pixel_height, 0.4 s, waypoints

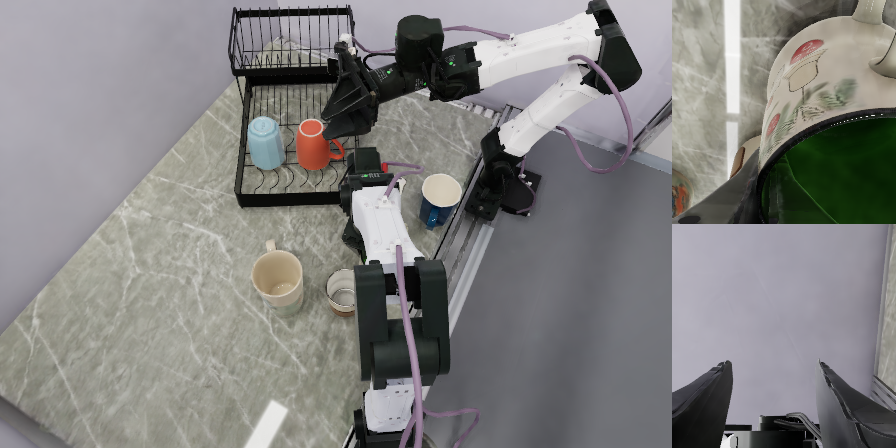R -17 524 503, -92 4 -39, 1 100 9, 45. L 46 771 393, 9 97 24, 92 1 -39, 7. Camera 862, -1 86 51, 100 1 0

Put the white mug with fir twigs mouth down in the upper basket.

R332130328490489498499 L371227144520501501493
